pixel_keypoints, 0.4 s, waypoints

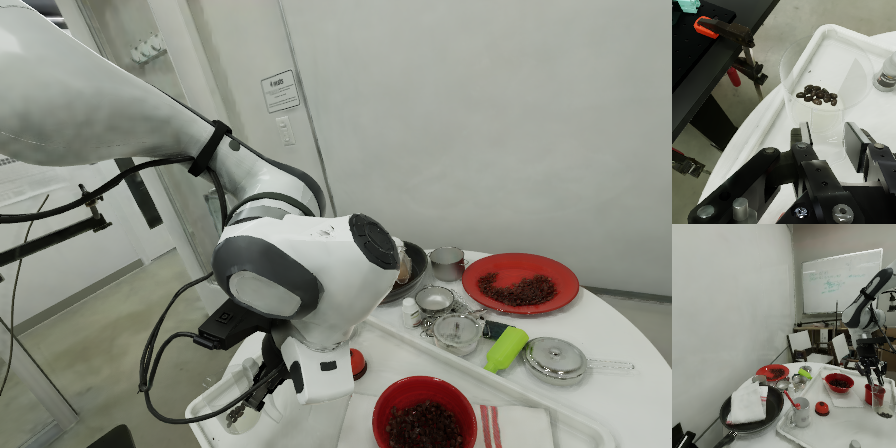R -119 254 503, -46 71 53, 34 -41 84, 27. Camera 578, -24 -89 -38

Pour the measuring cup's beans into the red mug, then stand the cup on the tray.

R449678351429767394439749351
